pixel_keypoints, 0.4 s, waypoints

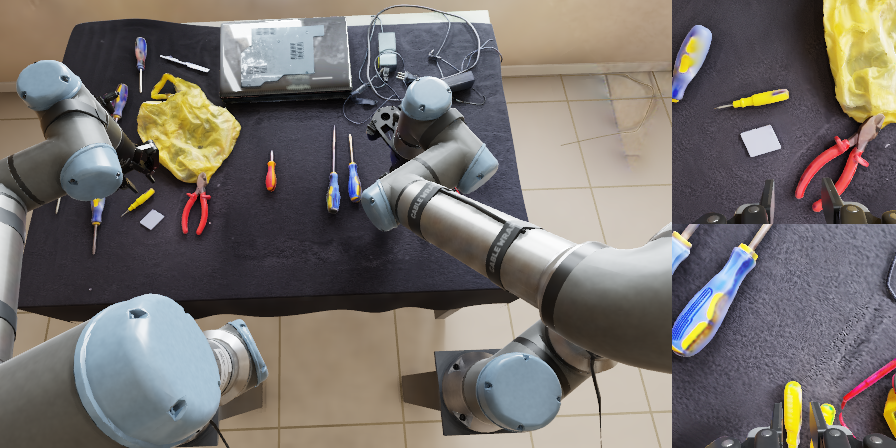R 147 -97 988, 0 35 94, 77 -60 22, 22. L -399 -86 886, 0 34 94, 82 -53 20, 36. Camera 953, 0 -35 -94

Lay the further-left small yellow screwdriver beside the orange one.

R569413545555457539567442539 L279394500318428499295447501
